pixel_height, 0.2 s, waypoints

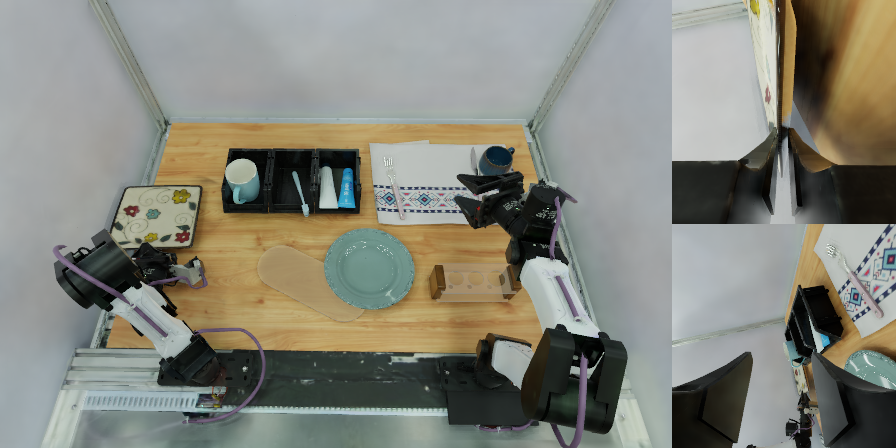R 273 730 516, -32 31 90, 10 95 -29, 54. L -479 908 464, -10 35 93, -2 94 -35, 9. Camera 947, -1 86 51, 100 1 0

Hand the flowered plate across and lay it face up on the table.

R464189217500500500501 L154253023495502493491
